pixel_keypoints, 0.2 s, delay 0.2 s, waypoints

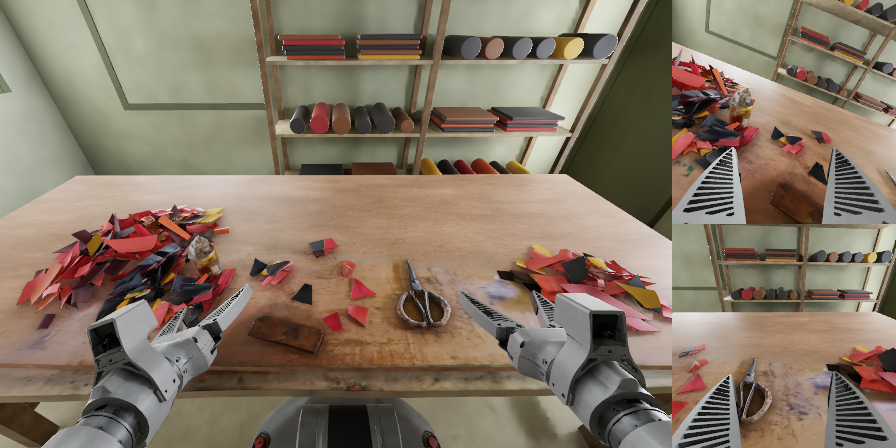R 302 137 504, 4 -25 97, 100 -1 -4, 119. L -224 147 509, 1 -25 97, 93 -35 -10, 119. Base. Camera 568, 0 -81 -58

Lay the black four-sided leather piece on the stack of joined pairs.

L345681500 B513494500
